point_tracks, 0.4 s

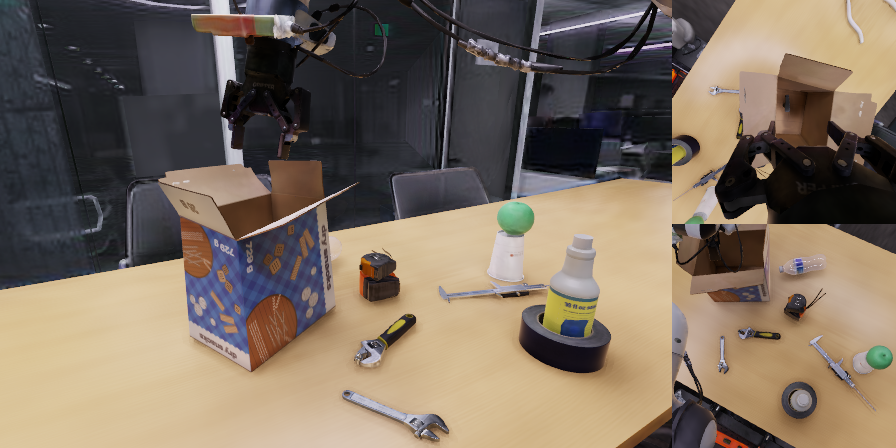R -122 -109 563, -17 96 20, -88 -24 40, 89. Camera 400, -2 -95 -30
0: (269.1, 75.2, 0.539)
1: (287.3, 160.9, 0.541)
2: (232.2, 149.4, 0.585)

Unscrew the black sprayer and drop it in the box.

0: (269.8, 76.6, 0.538)
1: (288.0, 162.4, 0.540)
2: (233.3, 150.9, 0.585)
